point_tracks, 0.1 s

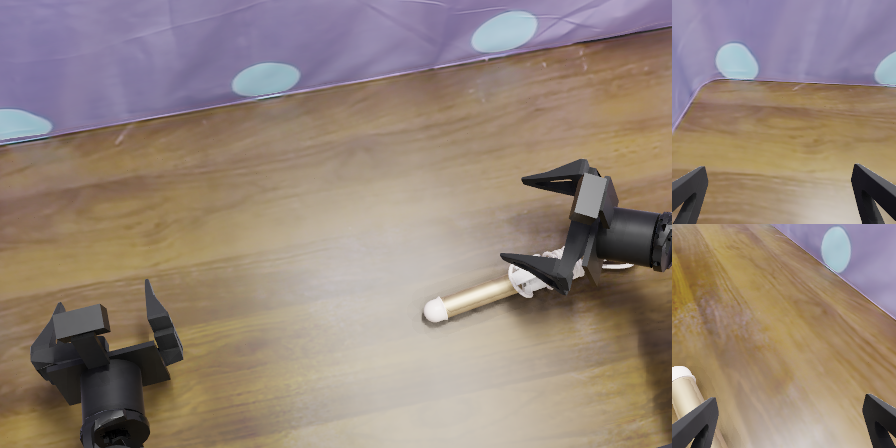R 208 -5 932, -86 -15 49, 31 -91 26, 89. L -239 82 868, -23 -73 64, 97 -23 8, 89. Camera 966, 0 -35 -94
0: (633.4, 237.0, 0.873)
1: (509.8, 265.0, 0.918)
2: (534.6, 175.9, 0.946)
10: (112.9, 403.5, 0.791)
11: (157.6, 290.1, 0.872)
12: (53.2, 315.7, 0.863)

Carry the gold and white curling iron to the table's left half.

0: (661.1, 226.1, 0.875)
1: (544.7, 276.4, 0.920)
2: (550.3, 183.7, 0.951)
